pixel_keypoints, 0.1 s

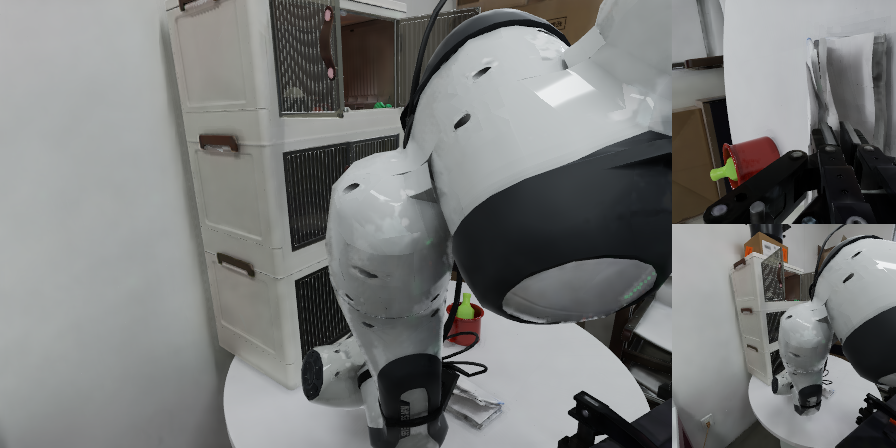R 216 317 773, 75 28 60, -37 93 3, 9. Camera 596, -6 -96 -29

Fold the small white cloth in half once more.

R575741497619740493615754492
